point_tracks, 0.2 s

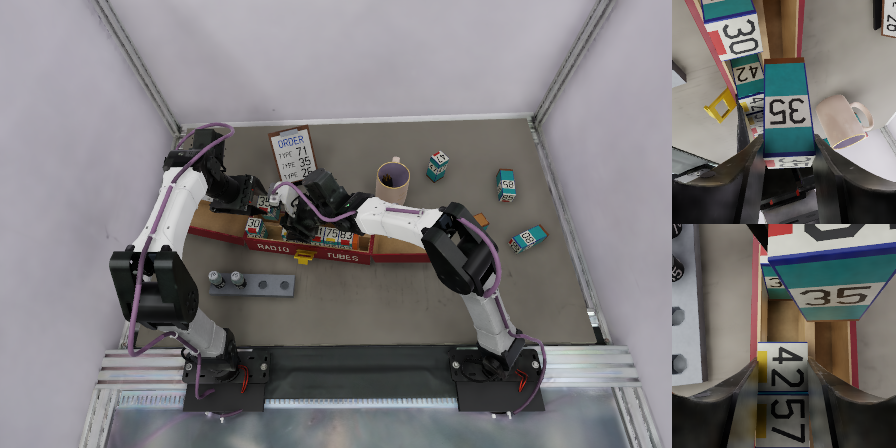R -116 14 998, -79 18 58, 15 -87 48, 35. L -177 -48 938, 28 23 93, 15 -97 20, 36. Camera 965, -5 -49 -87
0: (327.2, 220.9, 0.928)
1: (288.0, 239.4, 0.985)
2: (292.5, 220.3, 1.011)
10: (235.2, 188.1, 0.827)
11: (263.7, 192.8, 0.944)
12: (259.4, 215.4, 0.933)

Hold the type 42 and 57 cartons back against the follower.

0: (327.2, 219.9, 0.925)
1: (288.7, 236.6, 0.986)
2: (292.4, 221.5, 1.007)
10: (237.3, 202.3, 0.837)
11: (264.6, 207.1, 0.953)
12: (261.4, 224.7, 0.945)
